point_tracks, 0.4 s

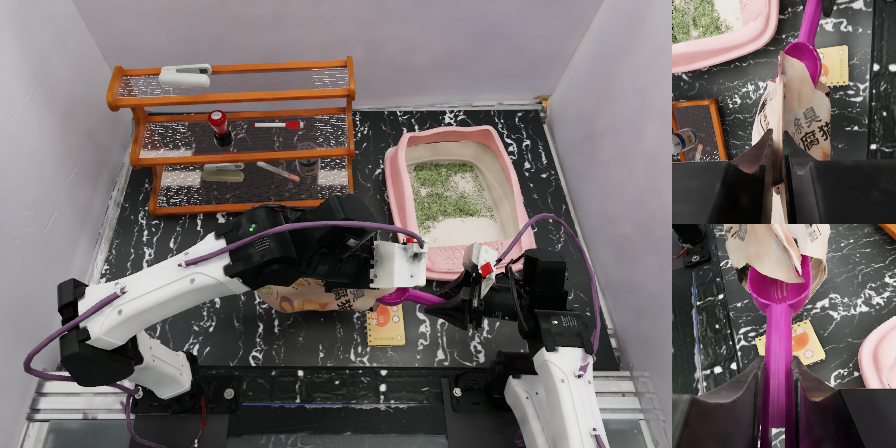R 176 141 821, -93 -10 35, 30 -74 60, 21. L 44 70 720, 62 17 76, -4 98 -18, 6. Camera 934, -1 -51 -86
0: (503.4, 313.5, 0.779)
1: (431.0, 311.8, 0.809)
2: (435.0, 292.8, 0.833)
10: (313.3, 260.0, 0.628)
11: (363.2, 276.1, 0.717)
12: (363.7, 259.7, 0.722)

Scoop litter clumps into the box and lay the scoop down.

0: (506.3, 308.4, 0.770)
1: (434.1, 301.3, 0.806)
2: (436.1, 291.7, 0.817)
10: (311.8, 261.4, 0.631)
11: (360.5, 277.3, 0.721)
12: (361.2, 264.8, 0.725)
